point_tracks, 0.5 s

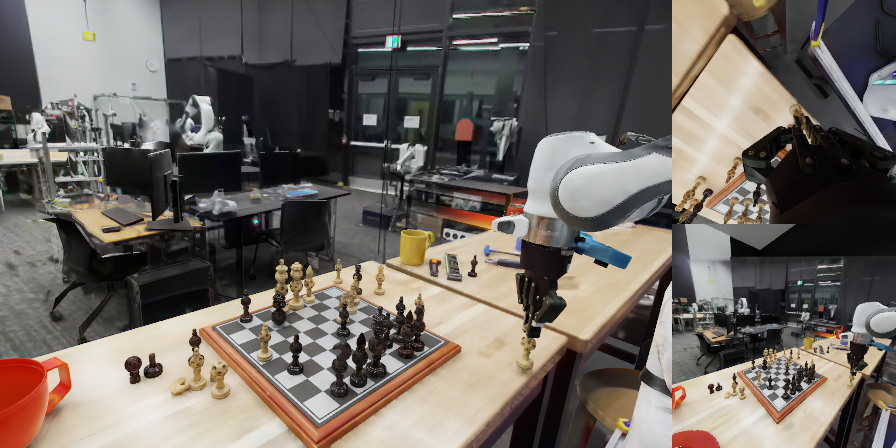R 354 189 660, -3 97 24, -6 24 -97, 11. Camera 418, 5 -97 -25
0: (542.8, 265.8, 0.632)
1: (528.0, 324.1, 0.675)
2: (535.9, 332.9, 0.645)

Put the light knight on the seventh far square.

0: (536.5, 210.1, 0.621)
1: (521.6, 274.0, 0.660)
2: (527.0, 278.3, 0.640)
